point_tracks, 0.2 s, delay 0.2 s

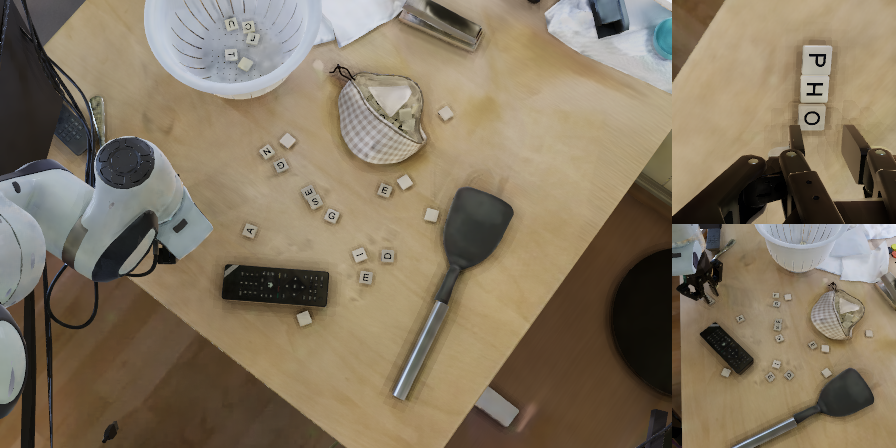R -241 13 1433, 2 25 97, 0 -97 25, 31. Camera 1421, 0 -26 -97
0: (163.1, 211.6, 1.317)
1: (178.3, 248.5, 1.427)
2: (179.7, 216.1, 1.440)

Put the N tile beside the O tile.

0: (194.2, 175.8, 1.313)
1: (208.8, 215.8, 1.423)
2: (202.5, 184.0, 1.436)
